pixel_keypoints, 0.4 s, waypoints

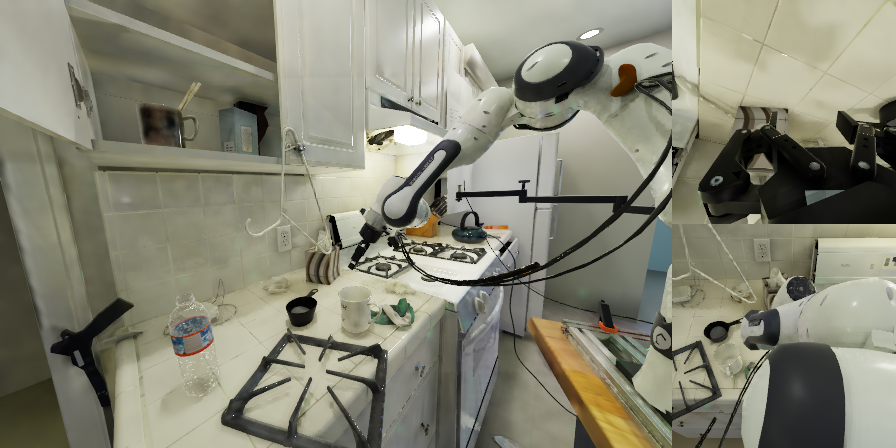R 64 147 803, -43 85 31, -32 17 -93, 69. Camera 376, -3 -99 -15

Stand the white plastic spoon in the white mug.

R531520738516549693517557718
